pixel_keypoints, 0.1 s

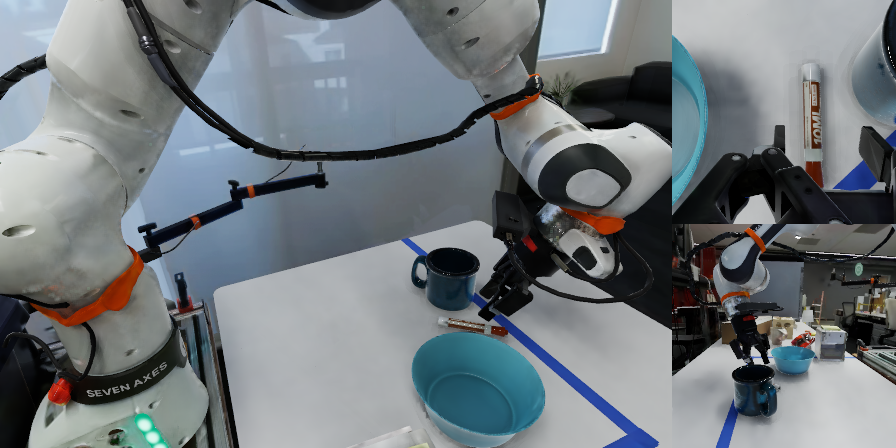R 267 141 673, -41 72 56, 34 -44 83, 58. Camera 515, -6 -89 -46

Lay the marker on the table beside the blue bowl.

R710512453659614434657560479
